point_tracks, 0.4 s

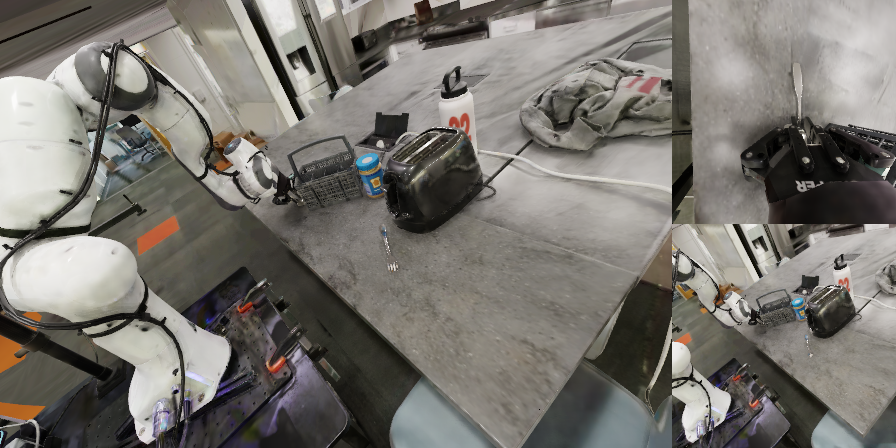R -158 -100 1097, 42 38 83, 55 -83 10, 20. Camera 532, -37 -72 -59
0: (277.9, 183.5, 0.998)
1: (293.0, 202.8, 1.095)
2: (298.8, 194.4, 1.099)

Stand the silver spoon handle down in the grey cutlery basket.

0: (277.7, 183.5, 1.001)
1: (292.5, 202.9, 1.099)
2: (298.4, 194.3, 1.103)
